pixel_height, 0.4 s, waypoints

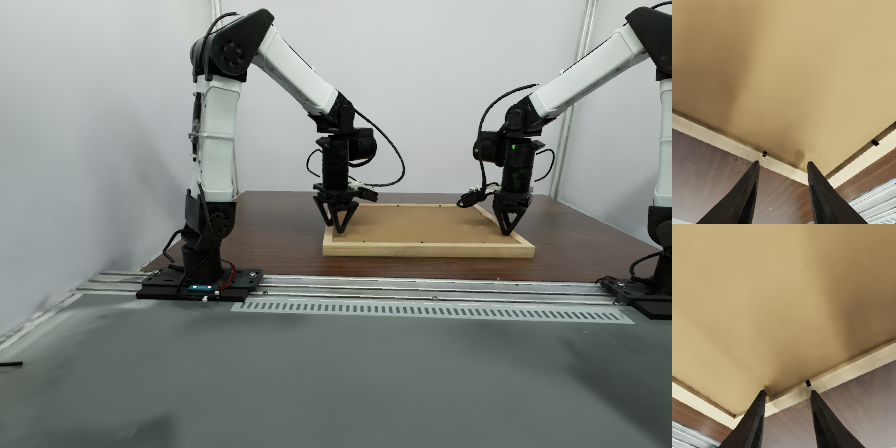R 399 264 780, 2 100 3, 57 -4 82, 44. L -2 257 779, 0 100 4, 48 3 -88, 49. Camera 303, 0 31 95, 100 0 0

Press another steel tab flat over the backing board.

R511232029496490499499 L332232031495508504501
